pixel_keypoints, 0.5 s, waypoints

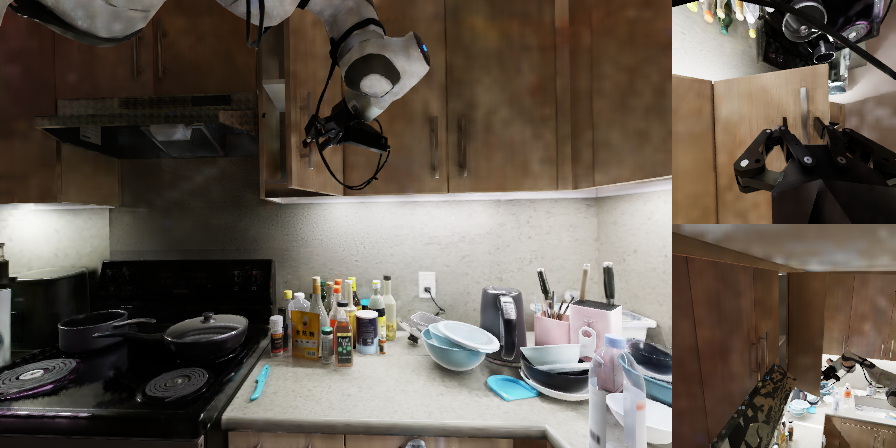R -59 -211 778, -65 35 68, -72 0 -69, 51. Camera 484, -1 -100 0

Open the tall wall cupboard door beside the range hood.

R532323408512374438481360398
